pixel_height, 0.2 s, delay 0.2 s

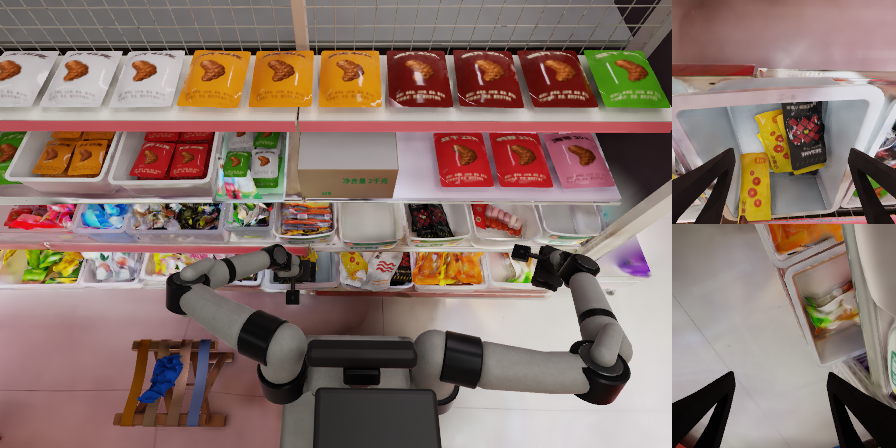R 577 1052 395, 4 99 11, 41 -12 90, 69. L -151 1214 453, -4 99 15, -100 -4 0, 88. Camera 1592, -1 88 47, 100 1 0

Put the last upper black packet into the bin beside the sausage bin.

R539274540500500500501 L285269335518499497501
